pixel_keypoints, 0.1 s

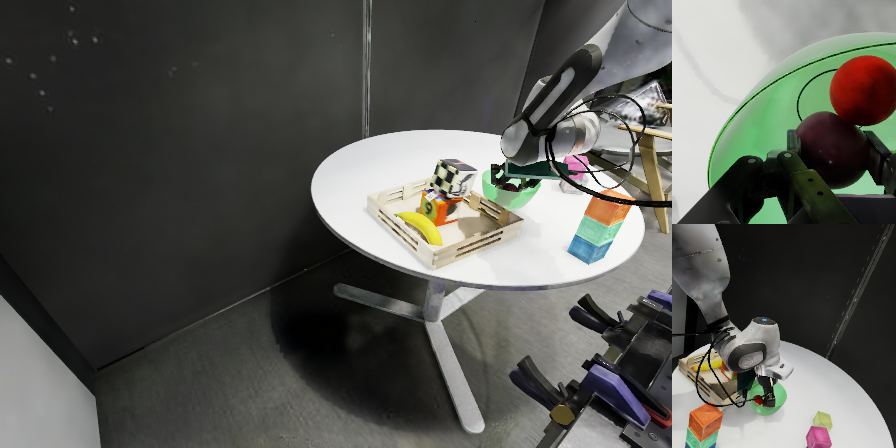R 508 -94 953, 12 62 77, -96 -12 24, 50. Camera 525, -4 -82 -57

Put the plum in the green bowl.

R682407510674454515663453505
